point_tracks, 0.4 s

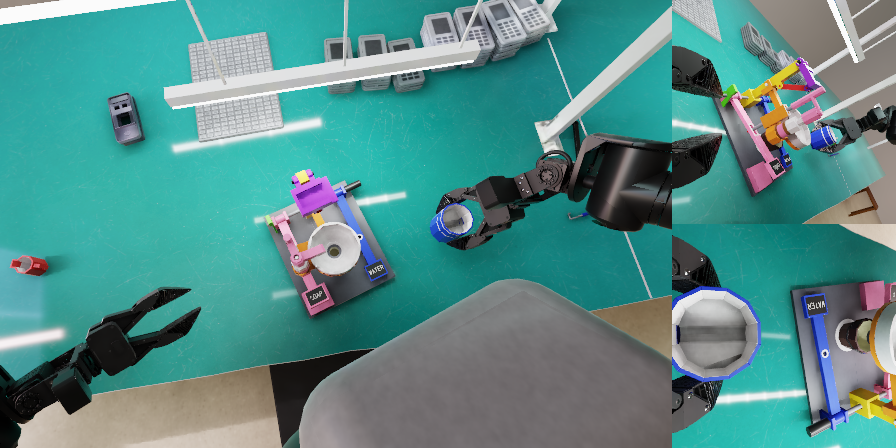R 231 7 816, -54 34 77, -27 -94 22, 64. L -267 142 698, 79 -45 41, 37 89 25, 36. Camera 861, 0 -27 -96
0: (491.9, 206.6, 0.723)
1: (450.6, 246.1, 0.806)
2: (437.6, 209.2, 0.825)
10: (123.3, 338.8, 0.648)
11: (197.4, 314.0, 0.705)
12: (183.2, 288.4, 0.691)

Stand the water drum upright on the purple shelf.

0: (487.7, 205.0, 0.666)
1: (429.7, 222.7, 0.753)
2: (431.7, 202.2, 0.763)
10: (123.4, 338.9, 0.648)
11: (197.6, 314.3, 0.705)
12: (183.1, 288.2, 0.691)
